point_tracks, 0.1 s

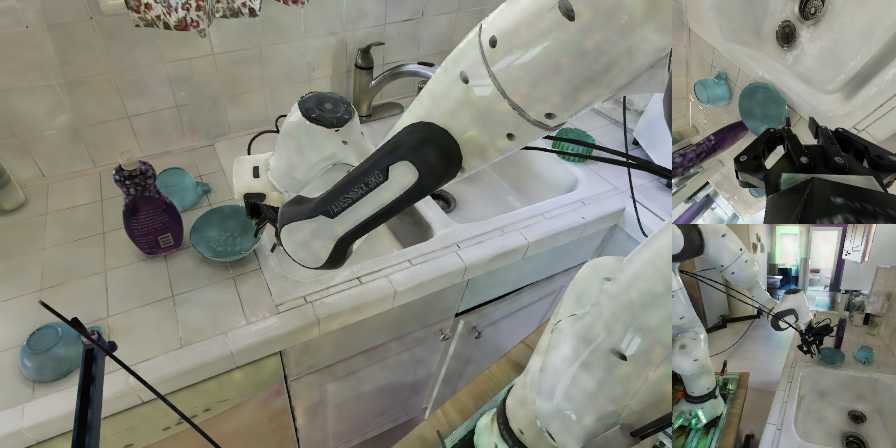R -125 27 789, -34 48 81, 75 66 -8, 37. Camera 659, 0 -70 -71
0: (283.7, 205.5, 0.692)
1: (256.9, 228.8, 0.791)
2: (279.6, 249.1, 0.787)

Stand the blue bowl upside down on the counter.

0: (278.5, 200.9, 0.687)
1: (250.6, 223.2, 0.785)
2: (273.4, 243.8, 0.783)
